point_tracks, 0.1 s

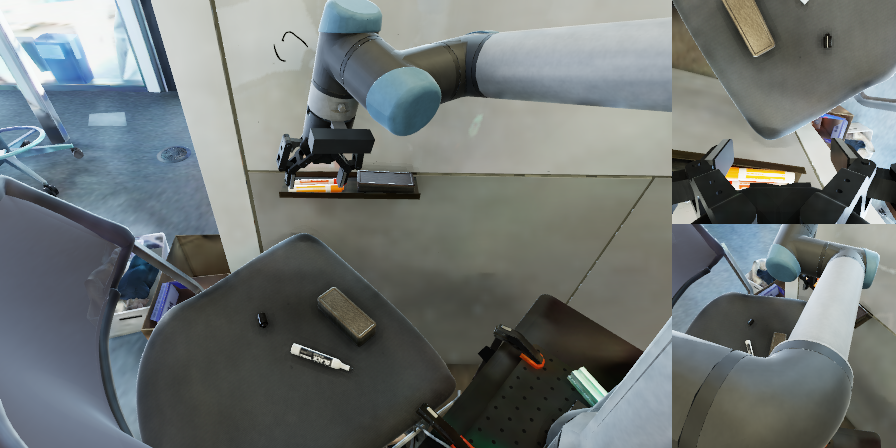R -36 -75 695, -20 65 73, -95 6 -31, 85. Camera 648, 0 -73 -68
0: (327.9, 127.3, 0.607)
1: (343.2, 182.1, 0.711)
2: (287.3, 183.6, 0.679)

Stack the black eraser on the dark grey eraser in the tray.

0: (326.1, 139.8, 0.621)
1: (344.6, 193.9, 0.720)
2: (289.7, 198.9, 0.687)
